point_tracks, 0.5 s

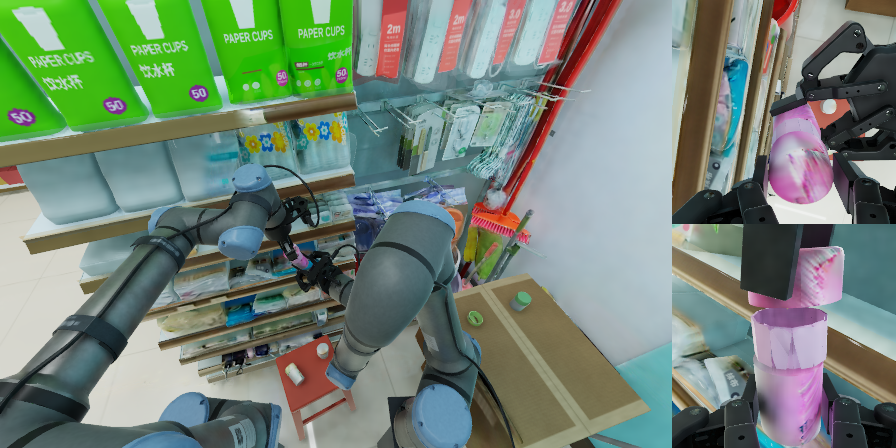R -118 121 884, -72 -32 62, 57 -77 27, 41. L -137 81 817, 14 58 81, 46 68 -57, 47. Camera 1786, -3 -69 -72
0: (325.2, 277.3, 0.810)
1: (293.8, 268.9, 0.876)
2: (305.2, 253.6, 0.893)
10: (277.8, 228.5, 0.720)
11: (294.5, 259.5, 0.798)
12: (286.2, 242.9, 0.836)

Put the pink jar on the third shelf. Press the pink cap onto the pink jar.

0: (325.3, 277.3, 0.811)
1: (297.8, 263.8, 0.883)
2: (301.7, 258.6, 0.888)
10: (277.7, 232.3, 0.726)
11: (292.4, 256.5, 0.817)
12: (289.1, 249.8, 0.832)
